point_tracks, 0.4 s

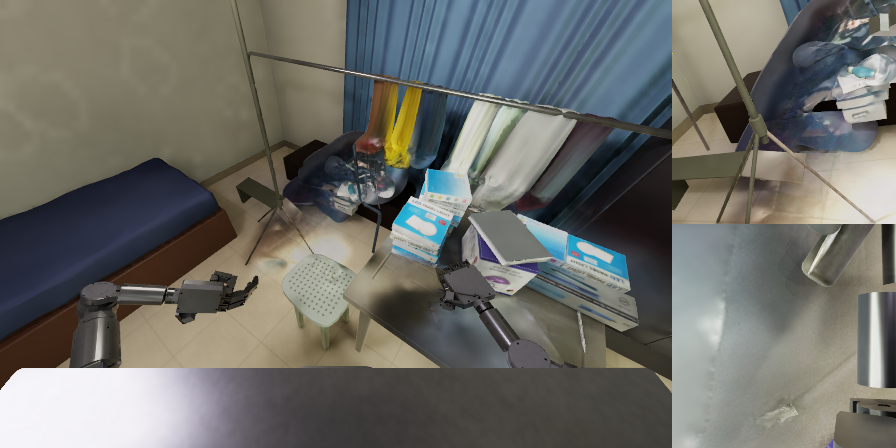R 380 227 781, 4 59 81, -29 78 -55, 3, tips -60 -81 123, -60 -96 121, -32 -95 97, -6 -90 63. L -383 193 766, -31 -27 91, 94 -18 27, 129, tips -61 47 147, -95 192 126, -74 219 119, -11 105 32. Base. Camera 746, 0 -69 -72
0: (461.3, 276.3, 0.684)
1: (447.3, 287.2, 0.788)
2: (447.1, 293.6, 0.775)
3: (-0.060, -0.081, 0.123)
4: (-0.060, -0.096, 0.121)
5: (-0.032, -0.095, 0.097)
6: (-0.006, -0.090, 0.063)
10: (215.8, 302.5, 0.656)
11: (245.1, 276.3, 0.786)
12: (197.0, 287.4, 0.745)
13: (-0.061, 0.047, 0.147)
14: (-0.095, 0.192, 0.126)
15: (-0.074, 0.219, 0.119)
16: (-0.011, 0.105, 0.032)
base: (0.000, 0.000, 0.000)

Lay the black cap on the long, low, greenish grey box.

0: (465.0, 277.1, 0.675)
1: (450.4, 288.6, 0.778)
2: (450.3, 294.2, 0.766)
3: (-0.060, -0.080, 0.124)
4: (-0.060, -0.096, 0.120)
13: (-0.062, 0.047, 0.147)
